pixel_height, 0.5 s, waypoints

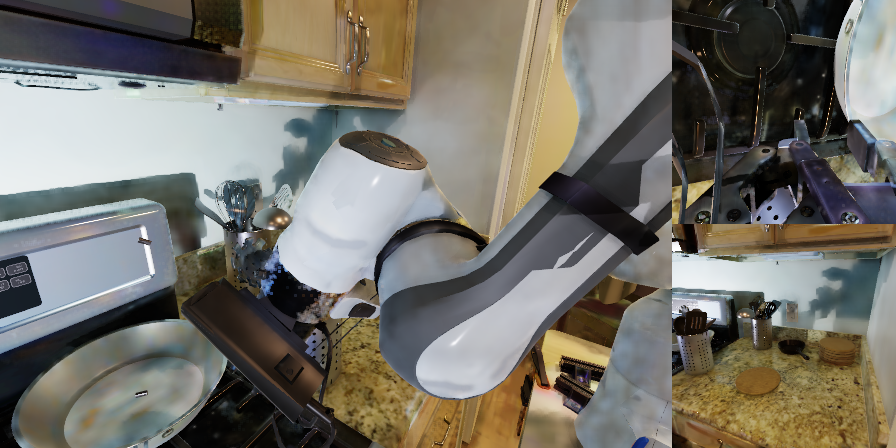R -107 322 349, -43 87 24, -78 -49 39, 36. Camera 452, 1 31 95, 100 -2 0

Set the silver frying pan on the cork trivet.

R219383120503491511501
